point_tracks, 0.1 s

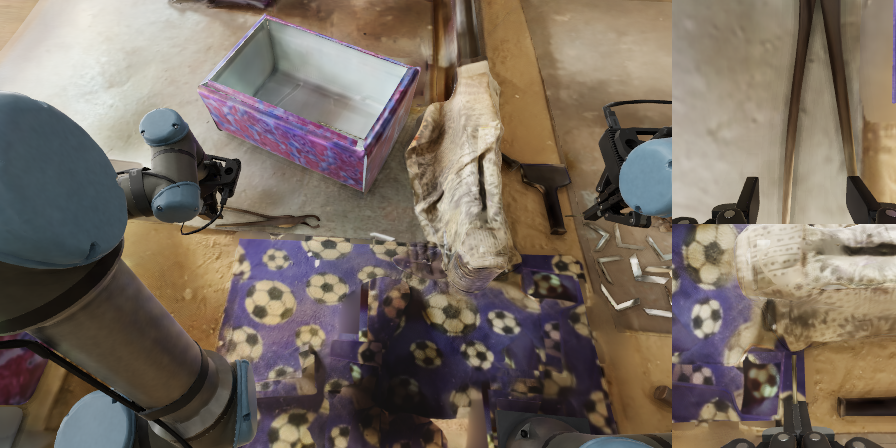R 452 -18 616, -9 46 89, 9 -88 46, 2. L -292 -48 895, 5 41 91, -13 91 -40, 60. Camera 806, -4 -45 -89
0: (654.4, 174.4, 0.510)
1: (595.1, 219.6, 0.611)
2: (591.9, 208.6, 0.621)
10: (203.0, 180.7, 0.786)
11: (217.6, 219.2, 0.879)
12: (225.7, 191.5, 0.911)

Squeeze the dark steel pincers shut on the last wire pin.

0: (682.3, 205.7, 0.460)
1: (615.7, 248.8, 0.562)
2: (612.3, 237.4, 0.571)
10: (203.0, 180.8, 0.785)
11: (217.6, 219.3, 0.879)
12: (225.7, 191.5, 0.911)
